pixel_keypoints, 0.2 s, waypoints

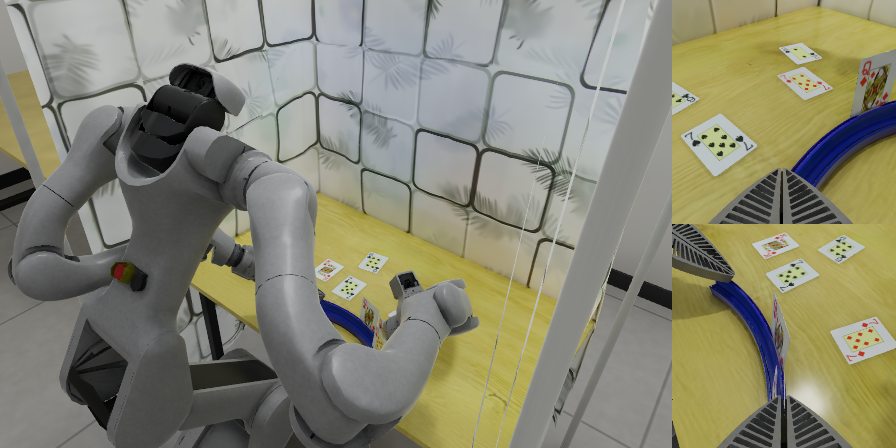R 117 244 1131, -21 33 92, 94 -20 28, 1. L -43 185 1302, 79 44 43, 13 56 -82, 0. Camera 945, 0 -83 -56

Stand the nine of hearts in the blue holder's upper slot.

R571653499550666500555664498 L445580501483612501482604501
